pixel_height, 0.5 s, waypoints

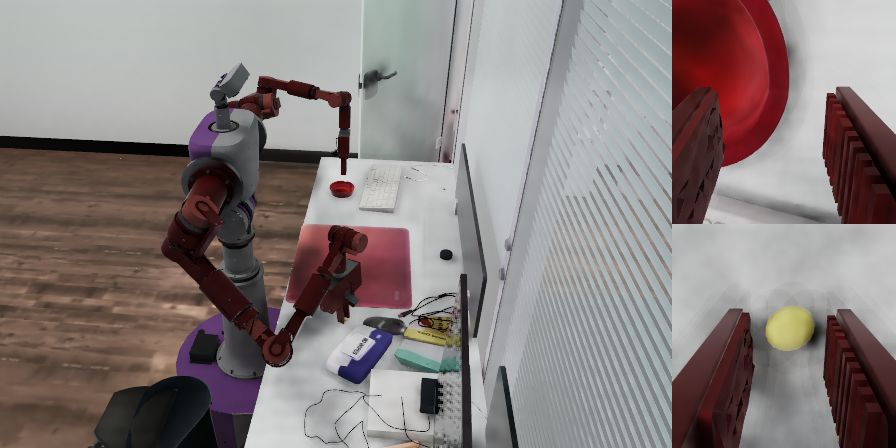R 23 1250 1329, 8 100 -6, -56 0 -83, 20. L 32 1192 2130, -2 97 -24, 5 24 97, 28. Camera 1264, 0 56 83, 100 0 0

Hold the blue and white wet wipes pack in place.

R344314026500500499501 L345171076500499501499
